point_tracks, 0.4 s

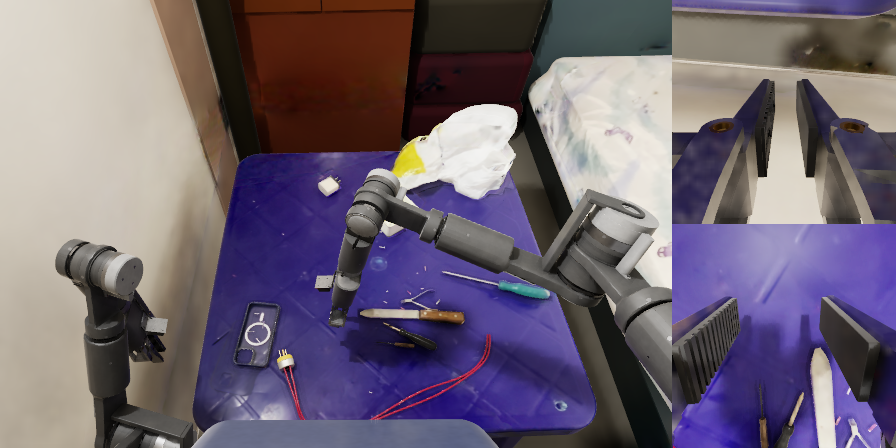R 3 184 965, -12 56 82, 16 -80 57, 49. L -357 256 908, 3 62 79, 7 78 -62, 14. Camera 957, -3 -62 -79
0: (344.8, 285.4, 0.866)
1: (334.5, 326.2, 0.945)
2: (339.7, 296.4, 0.984)
10: (134.0, 326.0, 0.814)
11: (155.4, 360.9, 0.898)
12: (158.4, 344.6, 0.919)

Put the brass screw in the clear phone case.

0: (384.1, 265.8, 0.835)
1: (378.1, 313.4, 0.908)
2: (382.8, 283.6, 0.950)
10: (134.0, 325.9, 0.814)
11: (155.3, 361.4, 0.897)
12: (158.6, 344.0, 0.919)
